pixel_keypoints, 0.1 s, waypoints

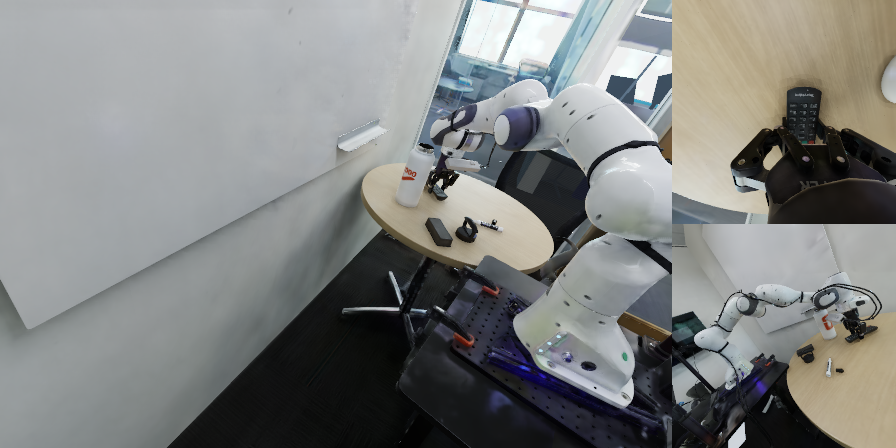R 419 -137 1372, -19 81 56, -96 -4 -27, 51. Camera 581, 19 -81 -55

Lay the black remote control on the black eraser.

R610413501602452496596451504
